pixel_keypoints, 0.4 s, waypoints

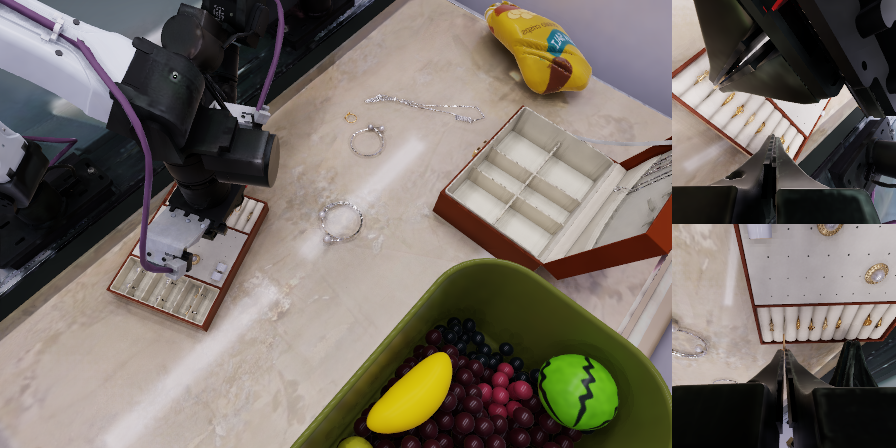R -146 -31 637, -1 45 89, -93 -32 15, 1. L -201 -63 667, -7 99 8, -79 -1 -61, 0. Camera 622, 0 -45 -89

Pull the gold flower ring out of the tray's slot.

R372391483407465487396462487 L386304491368423485381426482
